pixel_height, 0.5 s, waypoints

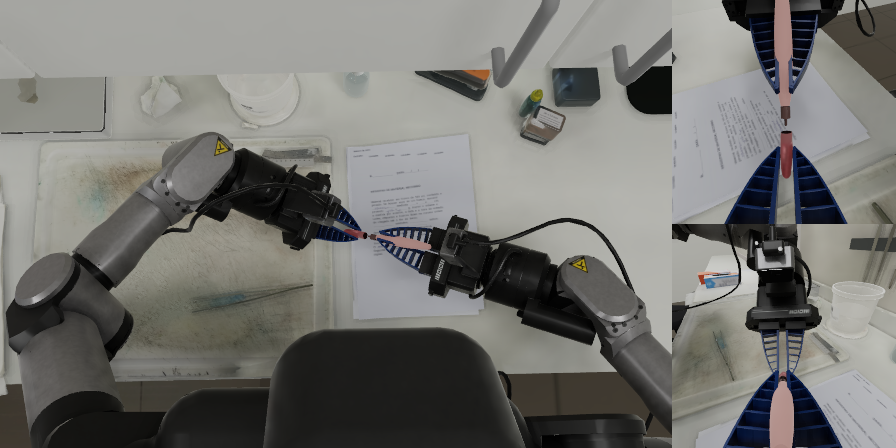R 78 1002 159, -92 23 32, 34 2 94, 8. L 23 1050 178, 79 55 -28, -34 -1 -94, 12. Camera 1120, 0 98 18, 100 0 0

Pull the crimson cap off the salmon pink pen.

R399243131498501495492 L352231067497496505488
